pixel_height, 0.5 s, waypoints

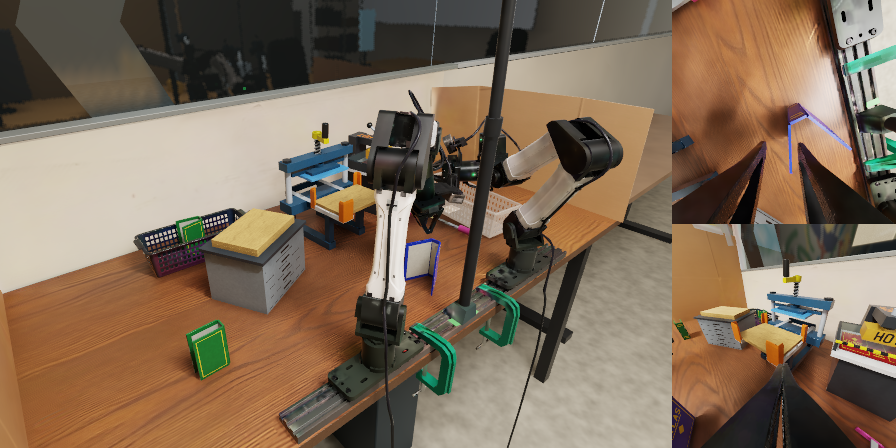R 244 426 1100, -98 9 16, 16 0 99, 0. L 219 499 921, 19 98 9, 30 3 -95, 34. Camera 646, 0 47 88, 100 1 0

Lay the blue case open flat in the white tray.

R425172221500500500500 L426240111498494501501
